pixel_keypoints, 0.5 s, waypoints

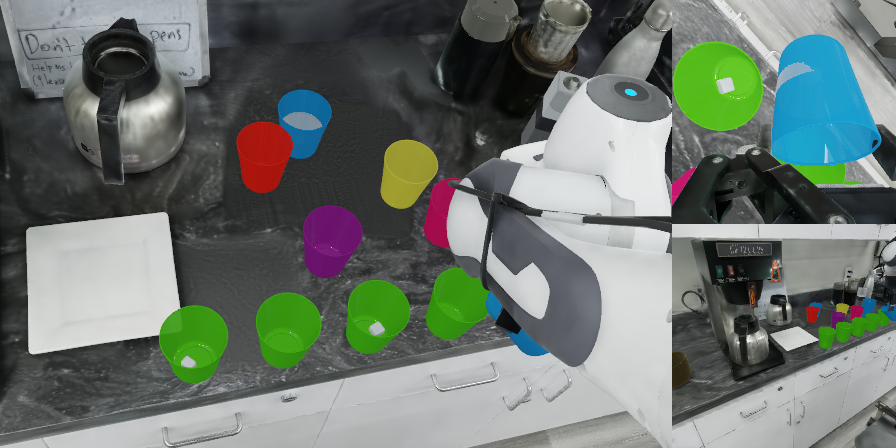R 218 93 844, -5 58 81, -47 71 -53, 74. Camera 854, 15 -53 -83

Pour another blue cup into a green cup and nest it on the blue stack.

R654500531680581489663631513
